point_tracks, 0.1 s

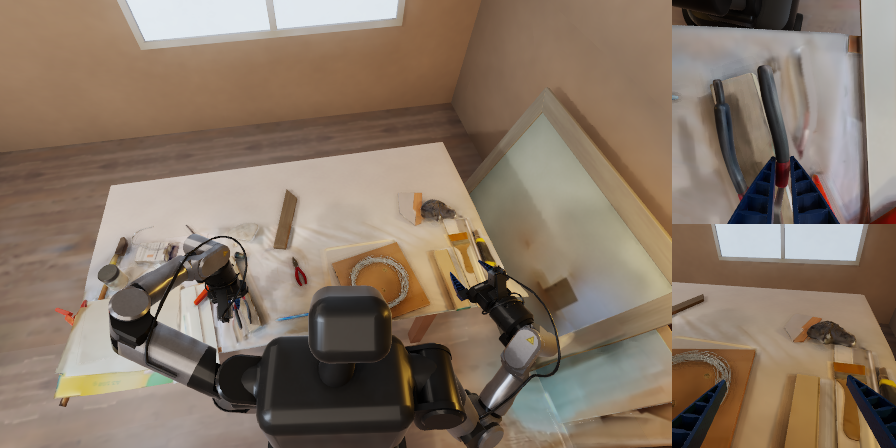R 409 143 1094, -37 -58 73, 92 -34 19, 101. L -335 274 1164, 10 74 67, -97 22 -11, 11. Camera 1177, -2 -57 -82
0: (493.6, 298.0, 1.007)
1: (450.3, 277.0, 1.083)
2: (483.3, 262.7, 1.105)
10: (224.1, 283.9, 1.084)
11: (230.5, 307.7, 1.163)
12: (239.9, 305.3, 1.166)

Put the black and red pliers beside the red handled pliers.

10: (237.9, 272.2, 1.121)
11: (245.0, 295.7, 1.200)
12: (250.8, 294.2, 1.202)
